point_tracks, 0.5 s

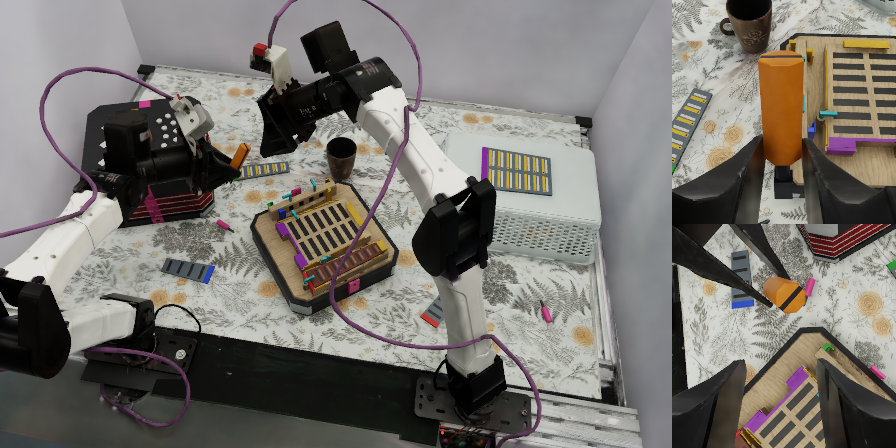R -116 -143 951, -83 20 53, 30 -63 72, 41. L -189 -104 1001, 84 -24 48, 49 70 -52, 19. Camera 988, 1 -57 -82
0: (325.6, 120.3, 0.888)
1: (261.9, 150.6, 0.929)
2: (275.7, 132.3, 0.973)
10: (166.4, 179.8, 0.943)
11: (236.2, 173.6, 0.990)
12: (227.7, 159.6, 1.011)

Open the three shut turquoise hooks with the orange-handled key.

0: (325.6, 120.5, 0.888)
1: (261.7, 151.1, 0.928)
2: (275.0, 133.0, 0.972)
10: (173.5, 172.5, 0.947)
11: (242.8, 164.5, 0.985)
12: (239.7, 155.6, 0.993)
